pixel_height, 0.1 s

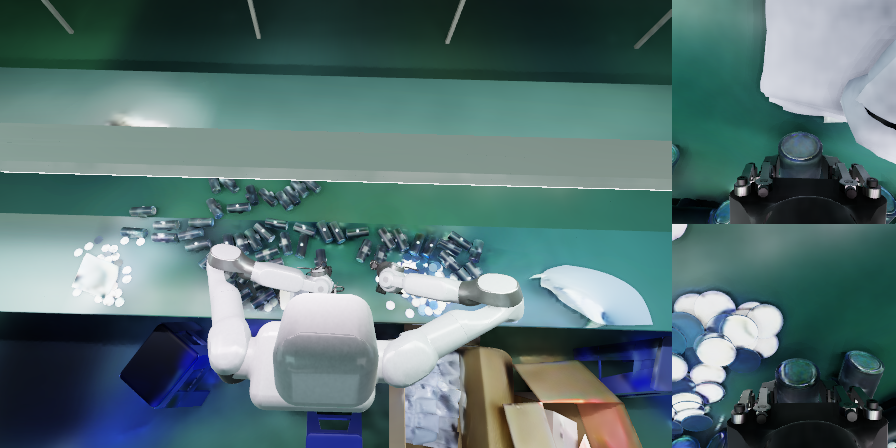R 211 1287 354, 0 89 45, -95 -14 28, 47. L -55 1288 331, 1 90 44, -99 7 -11, 47. Camera 1330, 1 92 40, 100 -1 0

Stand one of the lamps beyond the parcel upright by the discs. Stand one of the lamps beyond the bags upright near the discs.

R378264088490511515455 L325268088488494491457
